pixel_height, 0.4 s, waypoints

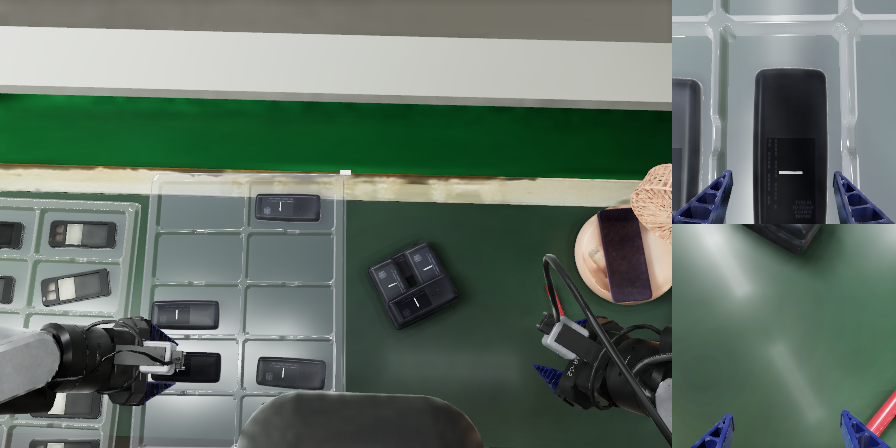R 306 1010 53, -43 87 25, 50 0 87, 57. L -253 1082 34, 54 84 -1, -2 0 -100, 57. Camera 1125, 0 97 23, 100 0 0

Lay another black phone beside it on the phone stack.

R548349115500500500501 L168365042500500500500
